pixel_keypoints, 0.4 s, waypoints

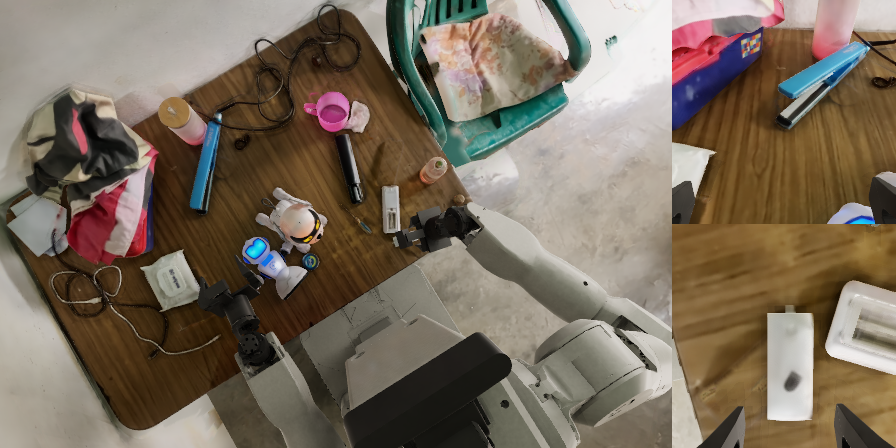R 207 29 1281, -36 20 91, -30 -95 8, 45. L -266 107 1142, -47 -75 47, 85 -53 2, 90. Camera 1314, 0 -8 -100

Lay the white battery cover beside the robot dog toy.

R601506520581538517572498518 L405633500405551500366587500
